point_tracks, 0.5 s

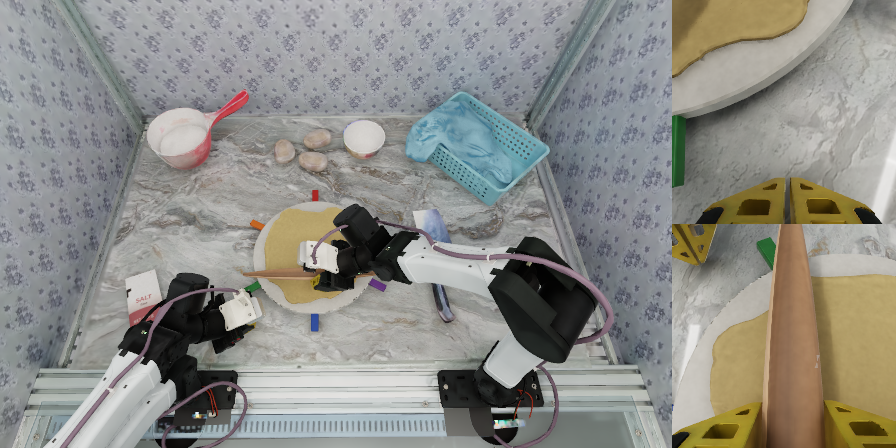R -44 106 842, -71 30 64, -2 -91 41, 27. L -184 202 843, 56 7 83, 40 85 -35, 0. Camera 857, -1 -50 -86
0: (356.9, 260.1, 0.765)
1: (315.4, 284.3, 0.832)
2: (315.5, 263.1, 0.851)
10: (203.6, 326.2, 0.744)
11: (251.8, 322.6, 0.840)
12: (248.8, 313.9, 0.846)

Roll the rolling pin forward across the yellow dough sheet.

0: (356.9, 269.7, 0.749)
1: (312.9, 287.8, 0.819)
2: (313.6, 270.8, 0.833)
10: (203.6, 326.1, 0.744)
11: (251.9, 322.5, 0.839)
12: (248.8, 313.8, 0.846)
